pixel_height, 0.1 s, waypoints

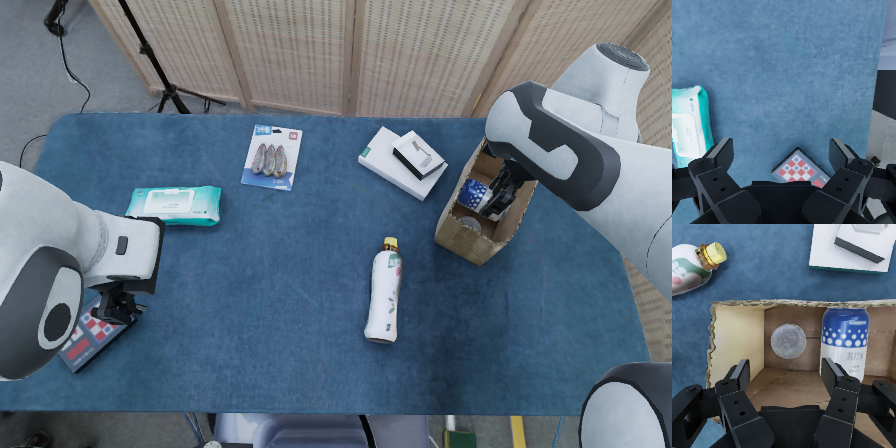R 318 700 335, -15 98 -14, 46 20 86, 64. L -285 602 148, 0 100 5, -1 5 -100, 85. Camera 860, 2 93 37, 100 -2 0

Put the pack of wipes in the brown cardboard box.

R509200204496503502500 L147264239501500501500
